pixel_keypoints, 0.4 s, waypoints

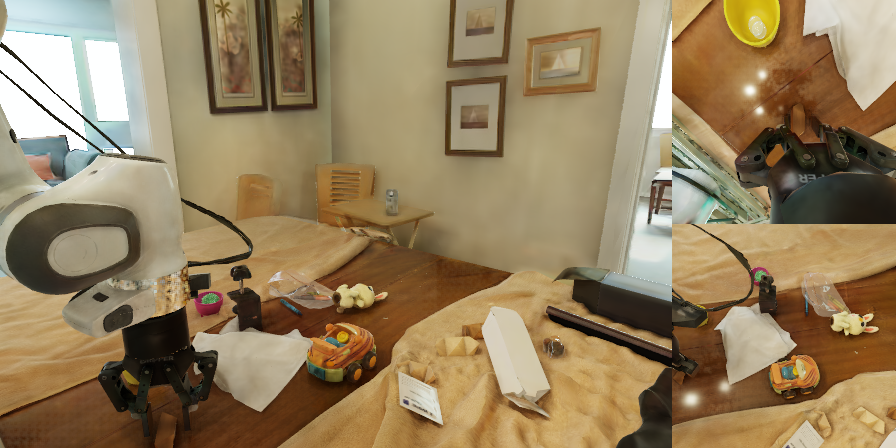R -219 260 552, 1 97 26, 98 -6 20, 45. Camera 417, -1 -96 -27

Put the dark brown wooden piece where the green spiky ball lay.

R328653499315782501363771499
